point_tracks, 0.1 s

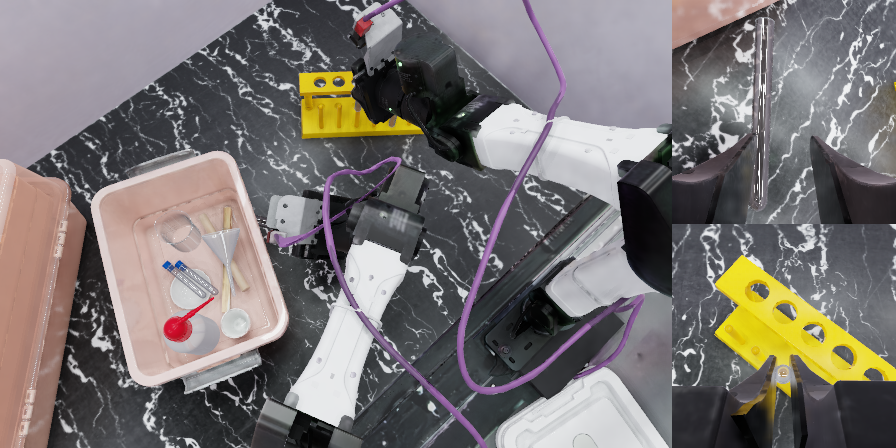R 36 -217 749, -58 -50 64, 76 -62 19, 11. L -36 -2 739, -71 -16 68, 18 -98 -4, 42. Camera 776, 1 -30 -95
0: (409.1, 115.5, 0.671)
1: (351.5, 94.5, 0.746)
2: (365.7, 83.7, 0.751)
10: (371.3, 236.0, 0.657)
11: (317.0, 203.3, 0.738)
12: (310.0, 241.9, 0.740)

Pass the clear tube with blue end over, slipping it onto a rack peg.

0: (407.6, 127.1, 0.698)
1: (355.4, 106.2, 0.777)
2: (364.4, 99.4, 0.781)
10: (371.2, 236.0, 0.657)
11: (316.9, 203.2, 0.738)
12: (309.8, 242.1, 0.740)
